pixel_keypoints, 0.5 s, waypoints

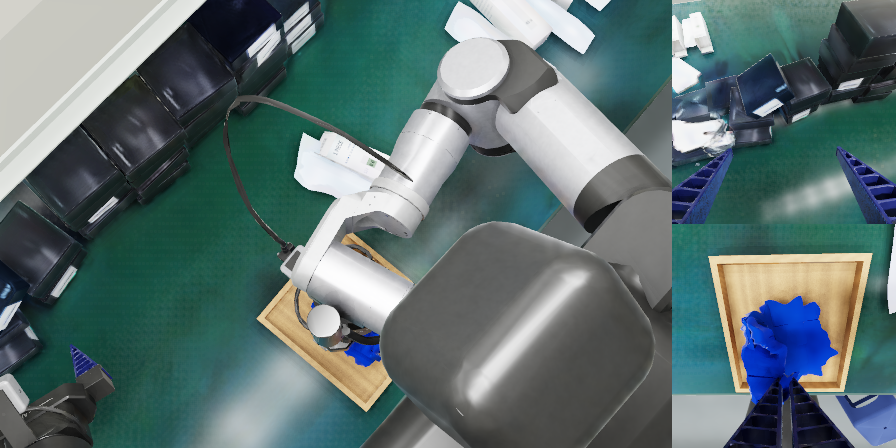R 29 130 1201, -1 21 98, 63 -76 17, 9. L -373 185 1080, -41 -54 73, 85 -52 9, 103. Camera 1311, 0 -19 -98

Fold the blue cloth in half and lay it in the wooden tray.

R514636502507656503517640501
